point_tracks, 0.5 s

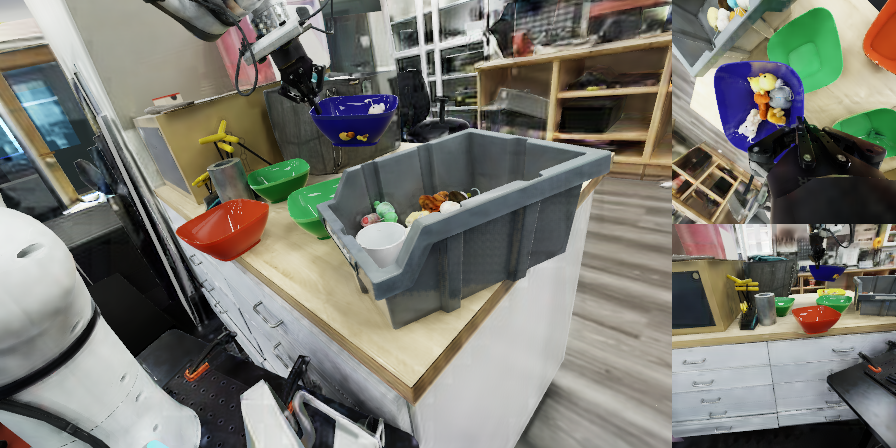R -46 -278 750, 46 78 42, -87 29 40, 3. Camera 357, -22 -86 -46
0: (291.2, 59.9, 0.699)
1: (320.8, 107.6, 0.745)
2: (312.9, 111.7, 0.754)

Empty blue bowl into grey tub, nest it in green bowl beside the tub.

0: (334.3, -7.6, 0.574)
1: (351.8, 62.2, 0.622)
2: (346.0, 63.6, 0.637)
